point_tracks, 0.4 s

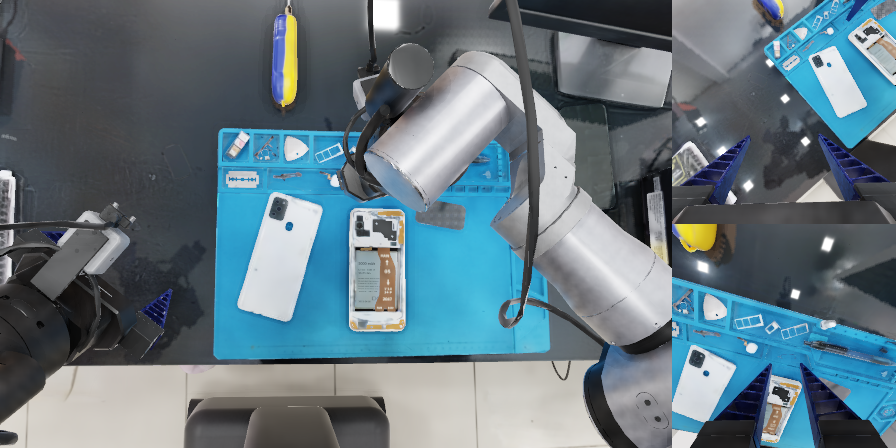R 57 -56 688, -14 1 99, 95 -28 14, 41. L -235 47 590, 23 -31 92, 78 63 2, 103. Camera 693, 11 -10 -99
0: (403.3, 172.6, 0.569)
1: (357.3, 188.4, 0.684)
2: (400.7, 176.0, 0.692)
10: (53.5, 316.0, 0.480)
11: (172.5, 299.3, 0.592)
12: (87.8, 231.8, 0.589)

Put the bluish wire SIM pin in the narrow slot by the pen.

0: (403.0, 172.4, 0.569)
1: (356.5, 188.3, 0.684)
2: (400.7, 175.8, 0.692)
10: (36.5, 325.0, 0.475)
11: (160.3, 304.1, 0.586)
12: (72.5, 238.4, 0.583)
